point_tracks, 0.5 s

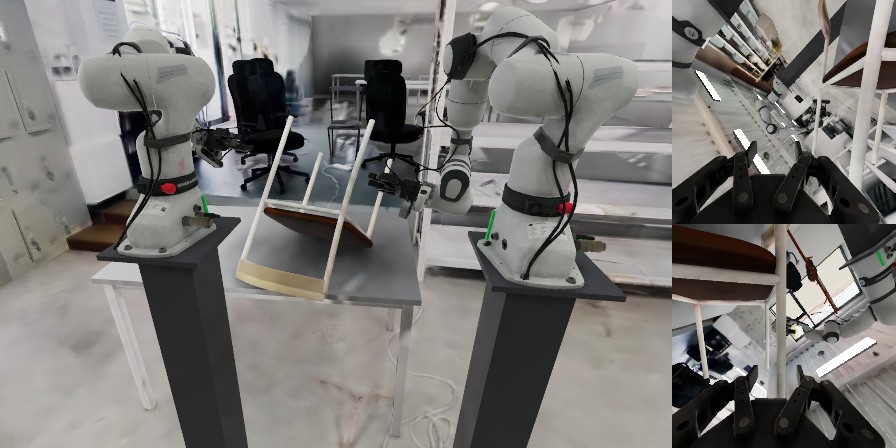R 123 -161 1310, -95 -29 15, -8 -25 -96, 66. L -332 -298 1339, 84 16 -51, 42 39 82, 66. Camera 1476, 0 -91 -42
0: (402.9, 188.2, 1.292)
1: (370.2, 183.4, 1.352)
2: (370.4, 174.5, 1.269)
10: (223.2, 141.2, 1.401)
11: (252.7, 149.2, 1.374)
12: (238.0, 135.8, 1.304)

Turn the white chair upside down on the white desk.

10: (229.0, 156.3, 1.459)
11: (260.5, 164.3, 1.472)
12: (252.2, 154.1, 1.392)
